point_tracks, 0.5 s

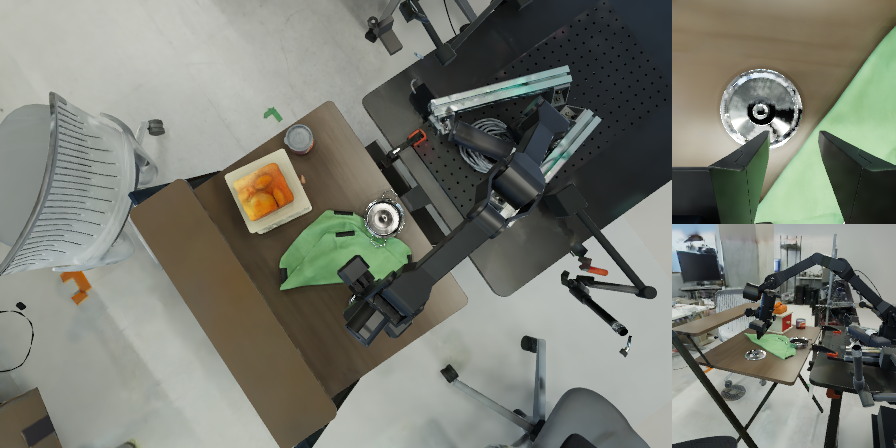R 70 168 896, -19 20 96, -64 -77 3, 36. Camera 985, 0 -4 -100
0: (382.5, 295.2, 0.780)
1: (374.2, 306.0, 0.895)
2: (358.6, 287.4, 0.896)

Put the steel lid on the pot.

0: (385.2, 309.1, 0.824)
1: (378.2, 316.9, 0.939)
2: (362.8, 299.2, 0.941)
